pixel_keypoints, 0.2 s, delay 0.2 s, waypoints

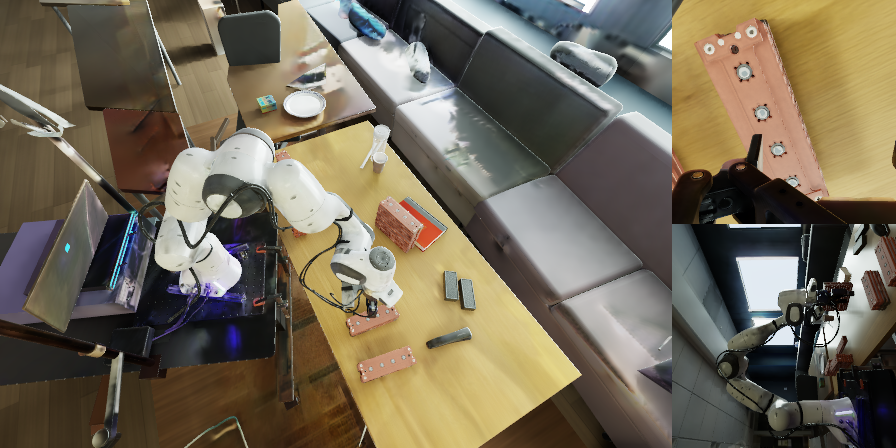R 118 276 1070, -1 54 84, 1 -84 54, 89. Camera 1173, 1 -54 -84

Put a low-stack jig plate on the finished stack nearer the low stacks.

R524564533519605532525565529
